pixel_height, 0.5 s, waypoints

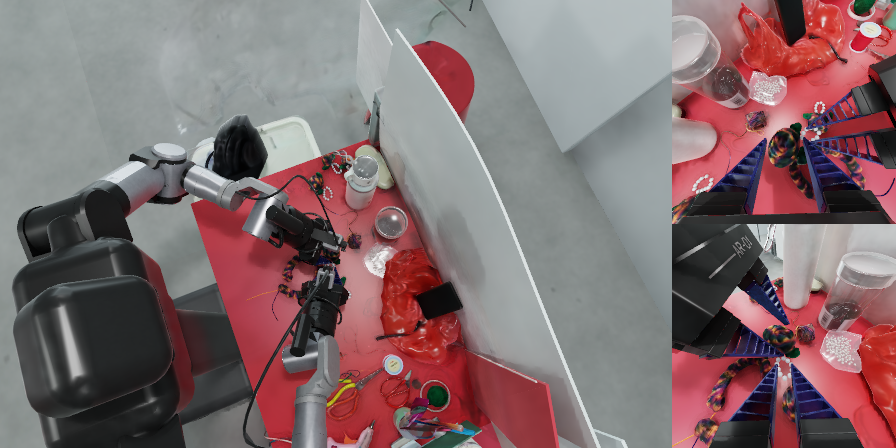R -14 1198 145, 14 58 81, 99 0 -17, 20. L -8 1184 191, 58 79 -22, -36 0 -93, 54. Camera 1284, 0 97 22, 100 0 0

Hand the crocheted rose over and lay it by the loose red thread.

R331269087500500500493 L324244141499487500501
